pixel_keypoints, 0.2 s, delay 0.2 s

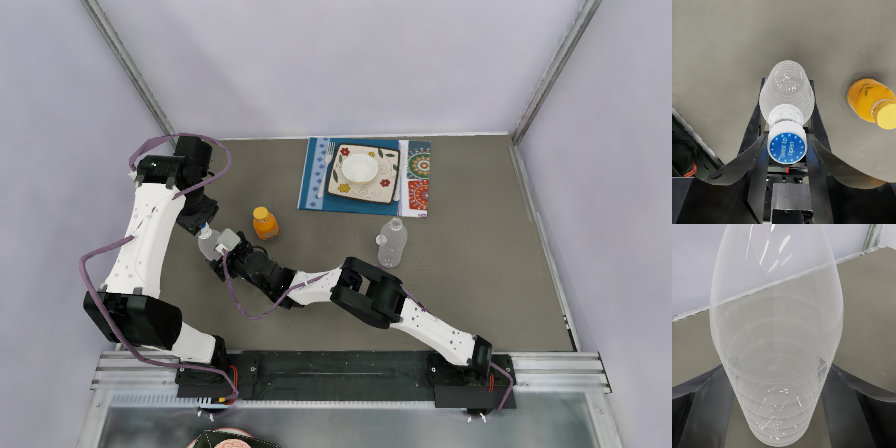R -313 73 981, -84 -46 30, 55 -74 39, 63. L -315 1 856, -37 26 89, 52 -74 43, 29. Camera 964, -4 -50 -87

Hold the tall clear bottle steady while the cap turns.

R418574500373557502392525498 L369483516373494513361515517
